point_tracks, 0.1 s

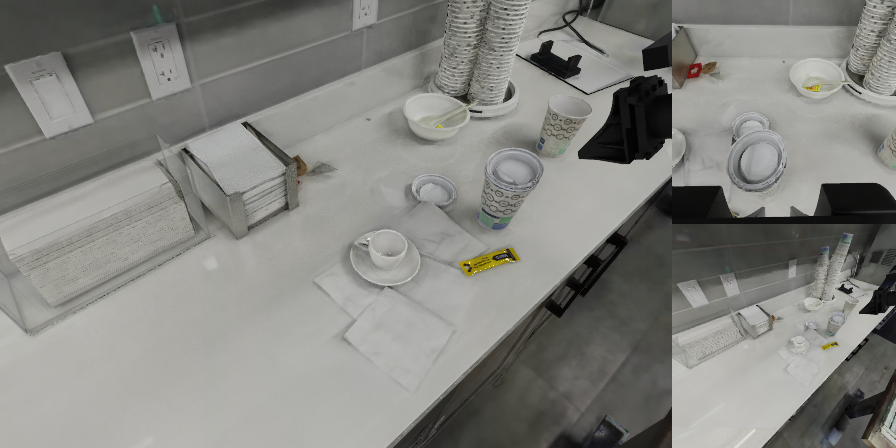R 387 -110 644, -56 -10 82, 76 -47 46, 22. Camera 592, 2 -68 -74
0: (688.7, 147.8, 0.545)
1: (583.8, 156.9, 0.635)
2: (597.1, 146.2, 0.654)

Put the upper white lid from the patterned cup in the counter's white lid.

0: (671.1, 151.2, 0.564)
1: (571.3, 161.3, 0.653)
2: (584.7, 150.2, 0.673)
